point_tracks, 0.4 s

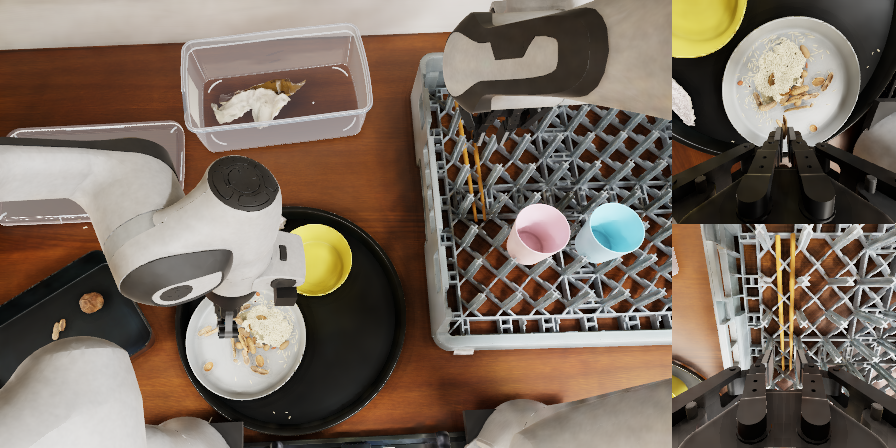R 236 -137 846, 0 45 89, 100 -3 1, 26. L -161 131 808, -22 52 82, 11 85 -51, 6. Camera 889, 0 -37 -93
0: (514.0, 80.1, 0.739)
1: (476.4, 134.2, 0.846)
2: (506.4, 133.5, 0.846)
10: (230.3, 277.3, 0.709)
11: (225.2, 322.3, 0.802)
12: (225.1, 305.7, 0.815)

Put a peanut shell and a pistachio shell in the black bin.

0: (514.0, 80.2, 0.739)
1: (476.3, 134.3, 0.846)
2: (506.5, 133.6, 0.846)
10: (229.7, 273.4, 0.701)
11: (223.6, 318.0, 0.794)
12: (223.5, 305.1, 0.804)
